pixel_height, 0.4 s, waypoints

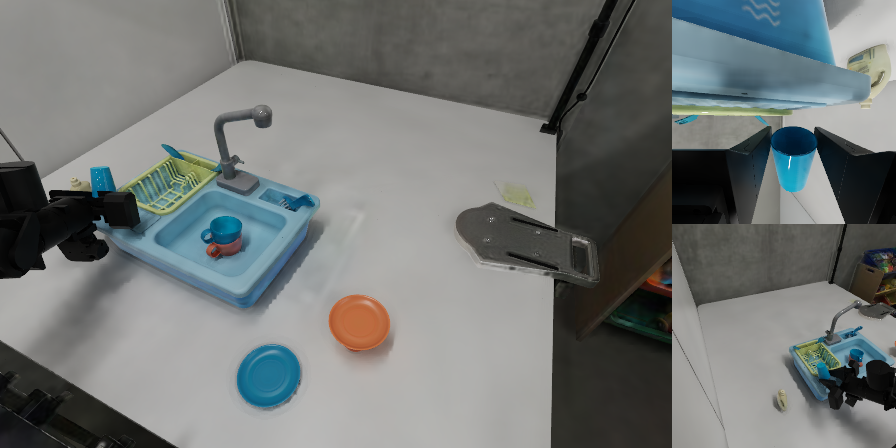R -432 448 514, 1 38 93, -100 0 1, 38. Camera 576, 1 71 71, 100 -1 0

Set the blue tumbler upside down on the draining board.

R109201115500500500499
